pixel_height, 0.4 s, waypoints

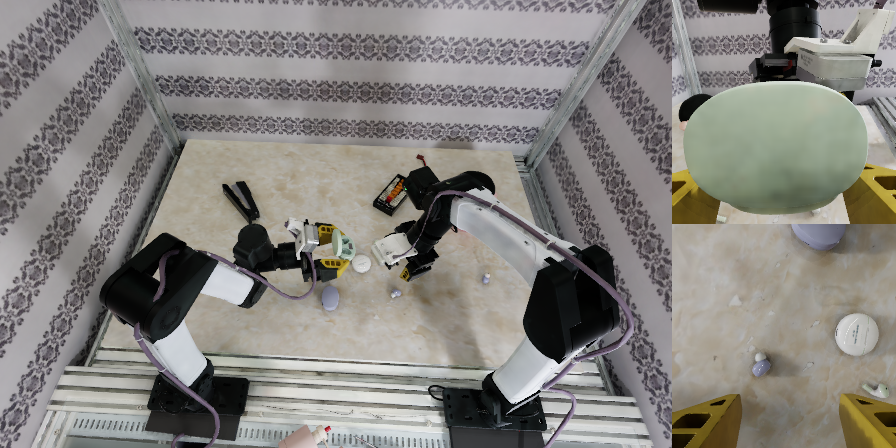R 140 699 381, -36 93 -8, -47 -10 88, 49. L 17 649 387, 99 -4 12, 12 2 -99, 58. Camera 837, 0 82 57, 100 -1 0

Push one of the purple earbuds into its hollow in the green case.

R400284053516456463489 L342250188500500500493
